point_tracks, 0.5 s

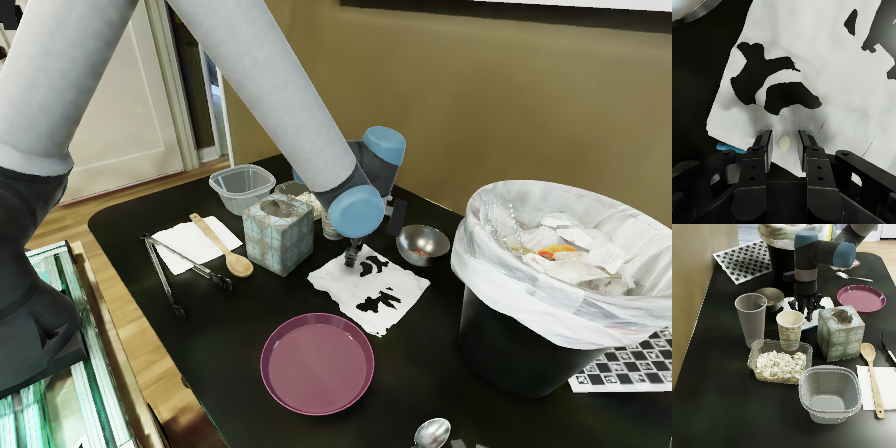R 36 73 777, -17 75 64, -27 59 -76, 24. Camera 528, 5 -82 -57
0: (363.7, 215.9, 0.701)
1: (354.0, 249.9, 0.794)
2: (349.6, 262.5, 0.761)

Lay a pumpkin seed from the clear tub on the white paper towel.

0: (362.8, 216.0, 0.701)
1: (352.2, 253.3, 0.786)
2: (350.1, 259.0, 0.770)
